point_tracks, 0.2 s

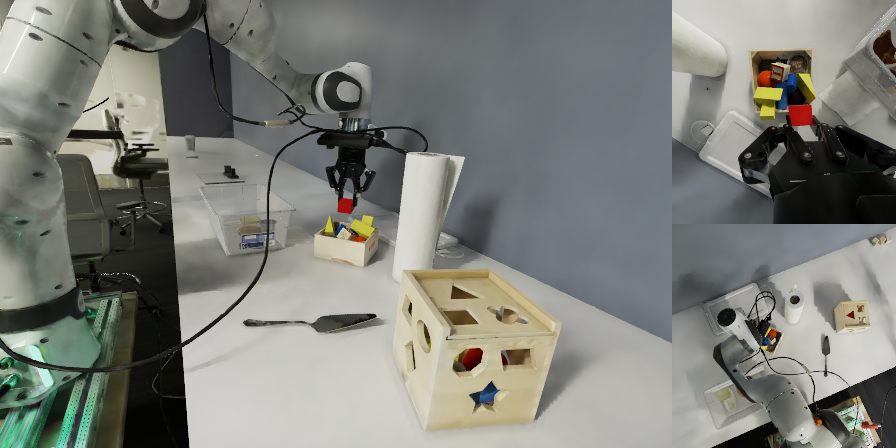R 33 -62 925, -8 97 23, -92 -16 35, 39. Camera 350, 5 -95 -31
0: (351.7, 157.3, 0.897)
1: (357.9, 202.9, 0.915)
2: (337.9, 200.0, 0.935)

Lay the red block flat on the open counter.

0: (350.6, 156.2, 0.895)
1: (350.2, 201.0, 0.920)
2: (343.4, 200.0, 0.927)
